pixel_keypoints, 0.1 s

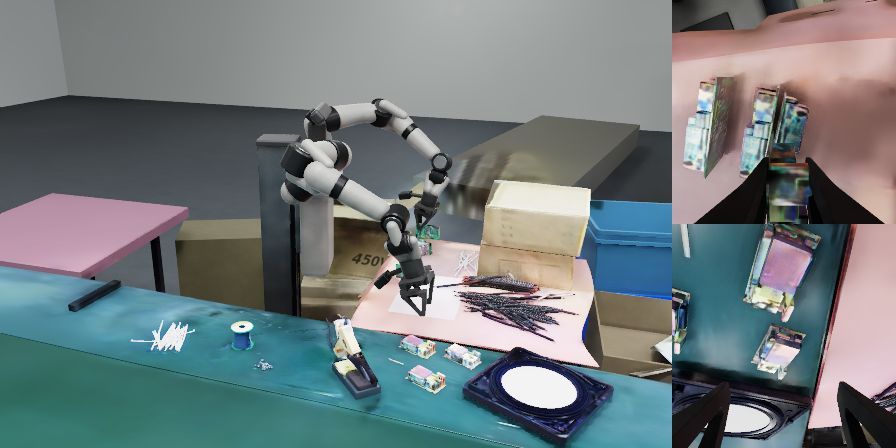R 229 212 1556, 31 92 22, 36 -33 87, 66. L 310 6 2202, -21 87 44, 45 -31 84, 22. Base. Camera 863, 0 -94 -34

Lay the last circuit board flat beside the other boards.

R575551512584625512590601516 L593448497586490494583493500 B500500500
